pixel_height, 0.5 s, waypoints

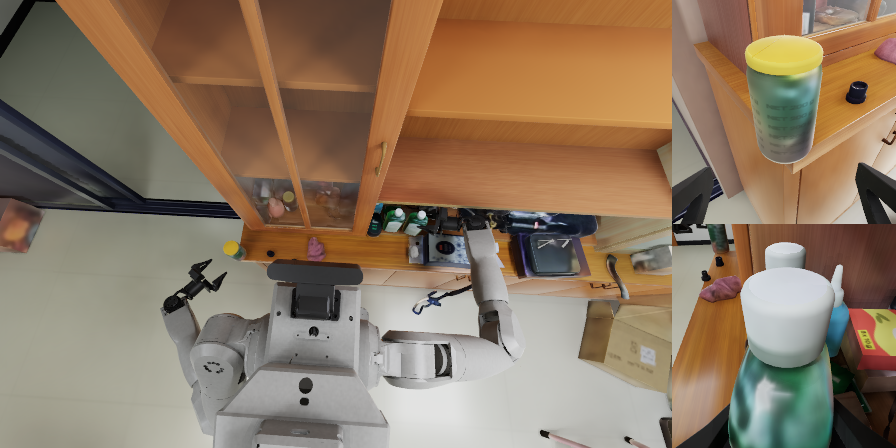R 359 1133 426, -93 30 19, 21 0 98, 48. L -505 1221 246, 59 26 76, 79 1 -62, 88. Camera 1274, 0 94 34, 100 0 0

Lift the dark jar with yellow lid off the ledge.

R422220149500501500458 L219266049499500500502
